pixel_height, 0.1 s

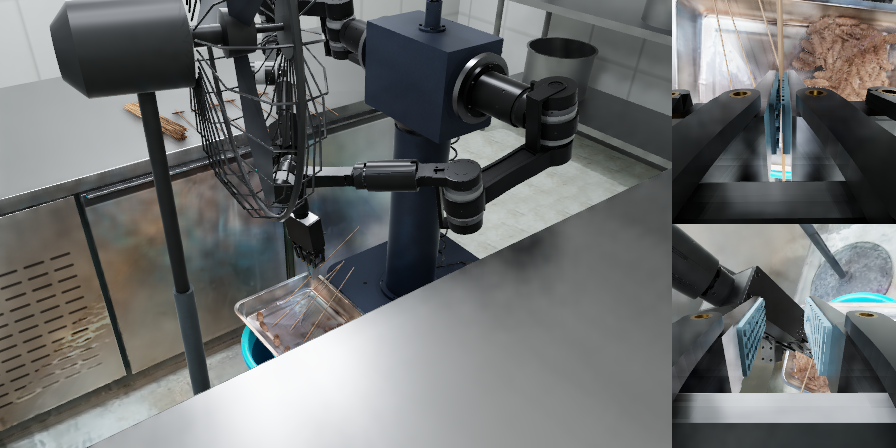R -124 781 1276, 5 61 -79, -65 62 44, 28. L -59 984 1214, 12 98 14, 70 2 -71, 1. Camera 1522, 0 56 83, 100 0 0

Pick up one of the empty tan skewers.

R286193741500500500501 L313268551503494498499
